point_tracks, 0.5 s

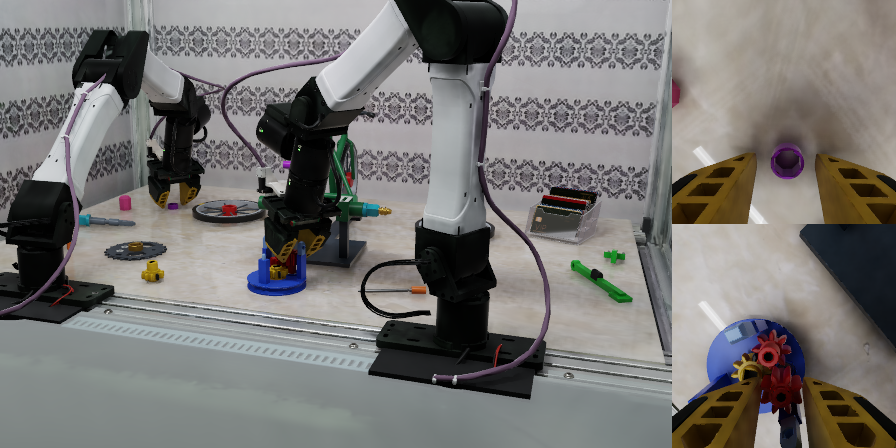R -66 45 1151, -20 84 50, 83 -13 55, 27. L -344 -48 1600, -20 83 53, 82 -15 55, 38. Camera 398, 1 -96 -27
0: (306.7, 184.6, 1.091)
1: (279.0, 255.7, 1.138)
2: (305.6, 251.1, 1.164)
10: (177.6, 151.4, 1.537)
11: (185.5, 199.4, 1.616)
12: (159.7, 203.2, 1.584)

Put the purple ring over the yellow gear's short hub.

0: (306.9, 185.2, 1.092)
1: (287.1, 253.8, 1.149)
2: (298.5, 251.8, 1.159)
10: (177.7, 153.2, 1.538)
11: (176.9, 202.5, 1.606)
12: (168.0, 203.8, 1.595)
